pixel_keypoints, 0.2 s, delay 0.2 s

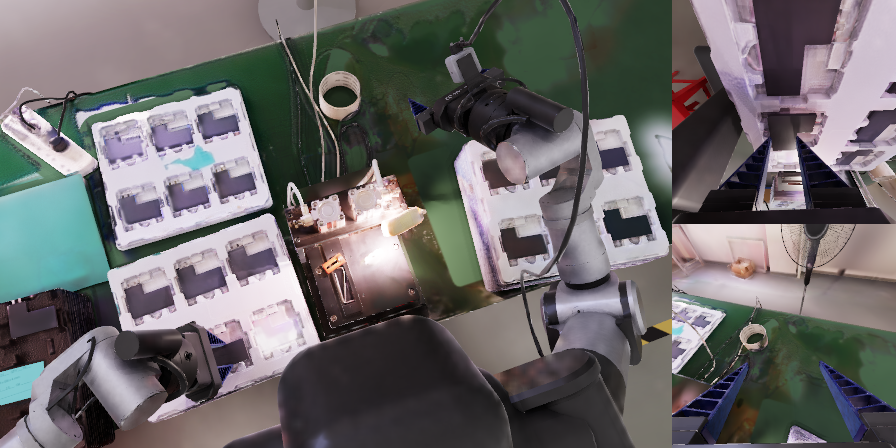R 179 -248 984, -44 -53 73, 83 -54 12, 103. L -194 229 947, 24 16 96, -35 -90 24, 38. Camera 1085, 0 -26 -97

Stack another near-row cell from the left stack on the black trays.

L324694478360670478367705483
